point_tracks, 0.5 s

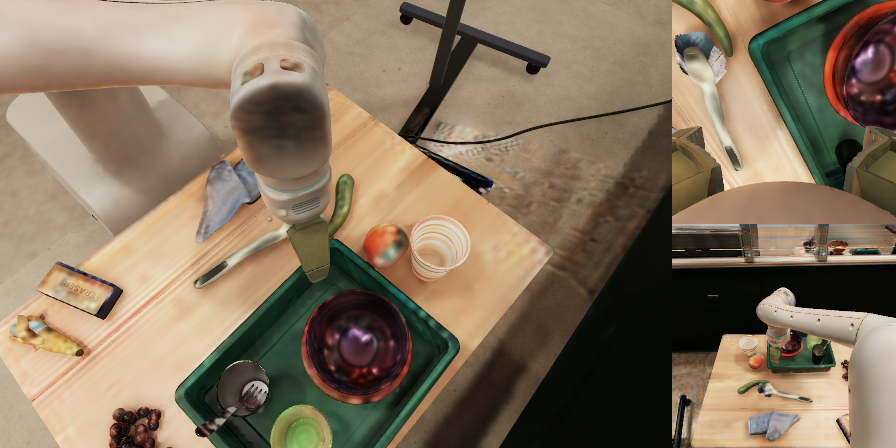R -48 19 582, 3 52 85, 39 78 -49, 156. Camera 719, 0 -46 -89
0: (289.4, 184.8, 0.480)
1: (279.1, 190.2, 0.625)
2: (324.7, 293.9, 0.539)

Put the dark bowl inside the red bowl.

0: (285.8, 180.8, 0.478)
1: (276.4, 185.6, 0.625)
2: (323.4, 293.0, 0.535)
